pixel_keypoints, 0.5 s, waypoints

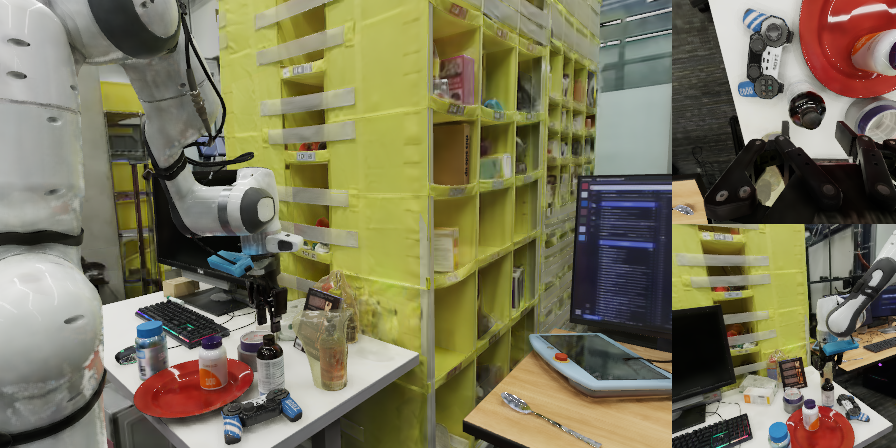R -148 221 897, 5 99 13, -63 -7 78, 57. Camera 496, -4 -99 -13

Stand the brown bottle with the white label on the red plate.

R430594509441679513426665507
